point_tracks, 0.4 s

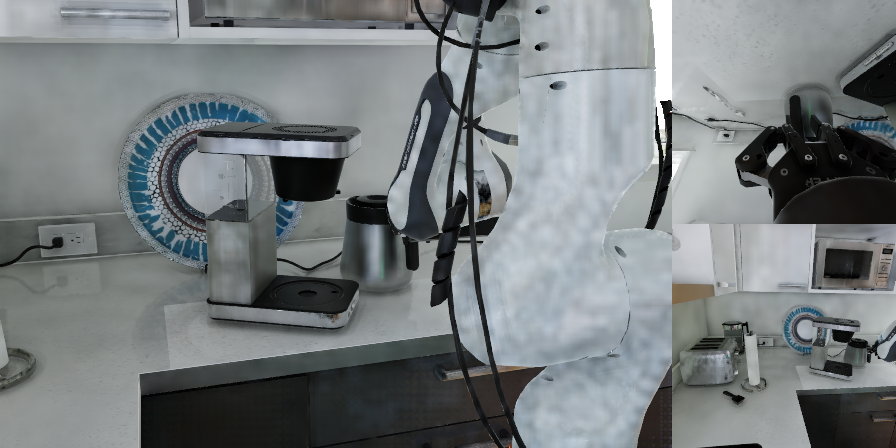R 154 24 1222, -7 54 84, -99 8 -13, 39. Camera 464, 0 -97 -25
0: (428.9, 200.7, 1.122)
1: (431.8, 235.4, 1.226)
2: (401.7, 237.8, 1.218)

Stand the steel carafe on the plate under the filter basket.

0: (428.6, 203.9, 1.133)
1: (431.9, 237.6, 1.238)
2: (401.9, 240.4, 1.230)
